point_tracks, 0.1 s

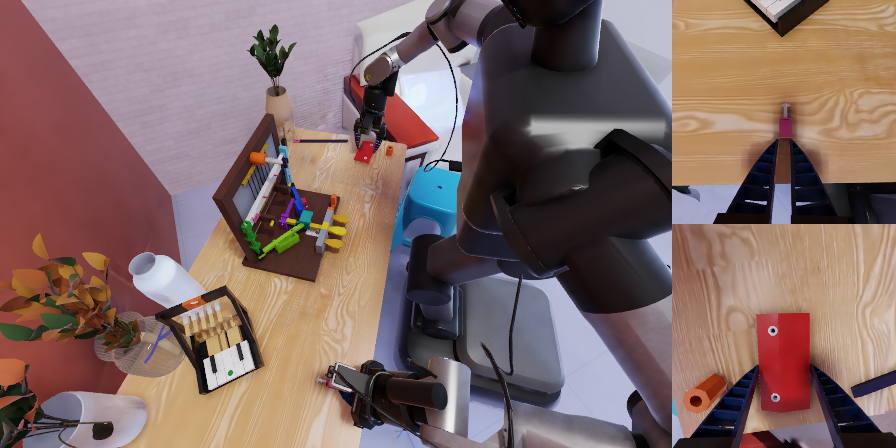R 127 -314 1151, -9 75 66, -93 -30 21, 63. L 21 377 643, -55 33 77, 27 -80 54, 14. Camera 796, -1 -56 -83
0: (371.8, 119.1, 1.072)
1: (376.5, 150.4, 1.143)
2: (357.3, 145.7, 1.160)
10: (379.9, 394.4, 0.551)
11: (347.1, 379.2, 0.652)
12: (343.4, 395.5, 0.634)

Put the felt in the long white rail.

0: (371.9, 115.7, 1.060)
1: (371.8, 146.4, 1.135)
2: (361.8, 143.9, 1.144)
10: (379.9, 394.3, 0.551)
11: (347.1, 379.2, 0.652)
12: (343.4, 395.4, 0.634)
